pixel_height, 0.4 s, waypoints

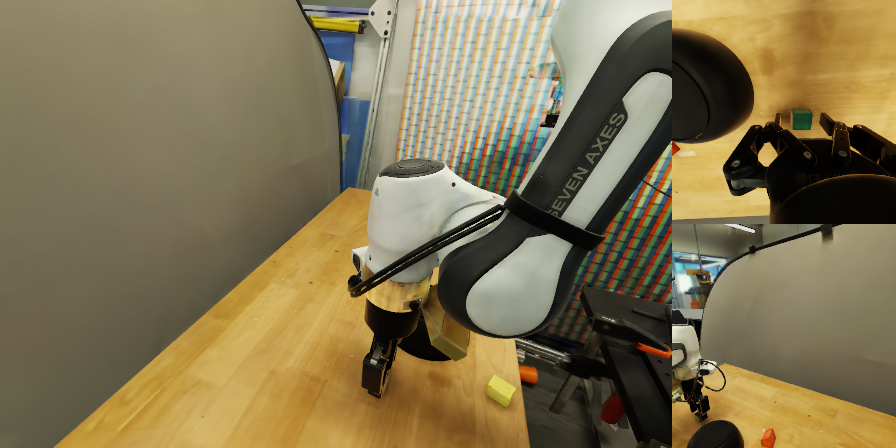R 88 436 330, 1 100 0, -44 1 -90, 66. Camera 463, 1 45 89, 100 -3 0

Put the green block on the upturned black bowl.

R377375020500500501496
